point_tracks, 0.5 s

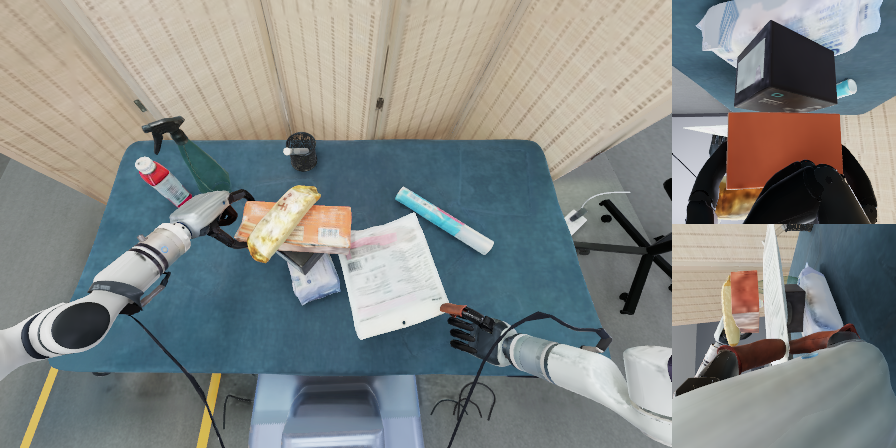R 211 166 567, -78 -49 38, 13 47 87, 0, tips 19 95 109, 13 105 141, 1 78 88, -14 83 75, -29 89 63. L -184 1 586, 83 25 50, 4 -92 39, 79, tips 33 78 131, 46 144 143, 46 79 85, 56 80 67, 67 77 50. Camera 761, -2 -39 -92
0: (500.0, 344.7, 0.521)
1: (441.4, 304.7, 0.558)
2: (439.4, 306.8, 0.576)
3: (0.019, 0.095, 0.109)
4: (0.013, 0.105, 0.141)
5: (0.001, 0.078, 0.088)
6: (-0.014, 0.083, 0.075)
7: (-0.029, 0.089, 0.063)
10: (185.2, 208.7, 0.526)
11: (251.8, 203.6, 0.606)
12: (244.1, 247.0, 0.567)
13: (0.033, 0.078, 0.131)
14: (0.046, 0.144, 0.143)
15: (0.046, 0.079, 0.085)
16: (0.056, 0.080, 0.067)
17: (0.067, 0.077, 0.050)

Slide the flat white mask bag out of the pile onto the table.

0: (528.2, 359.9, 0.521)
1: (468.3, 317.2, 0.563)
2: (465.8, 319.2, 0.580)
4: (0.013, 0.106, 0.142)
10: (185.2, 208.7, 0.526)
11: (250.8, 209.6, 0.600)
12: (245.3, 240.4, 0.572)
